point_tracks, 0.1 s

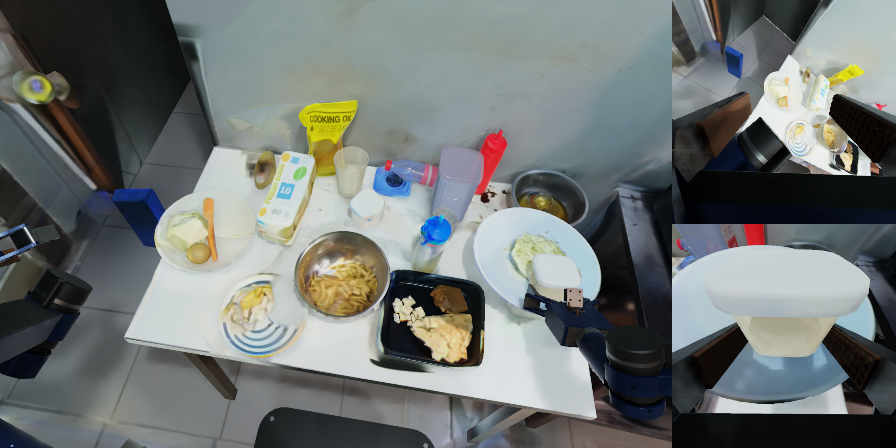R 443 138 888, 11 -30 95, 99 7 -10, 73. L -446 29 634, 18 -21 96, 87 -42 -25, 75. Camera 931, 0 -57 -82
0: (573.7, 319.9, 0.774)
1: (526.6, 288.6, 0.892)
2: (573.2, 292.5, 0.883)
10: (-49.7, 268.7, 0.518)
11: (57.8, 230.1, 0.622)
12: (12.9, 256.1, 0.646)

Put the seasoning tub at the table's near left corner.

0: (574.9, 319.0, 0.770)
1: (528.6, 287.8, 0.888)
2: (573.1, 291.5, 0.880)
10: (-49.6, 268.7, 0.518)
11: (57.9, 230.2, 0.622)
12: (13.0, 256.1, 0.646)
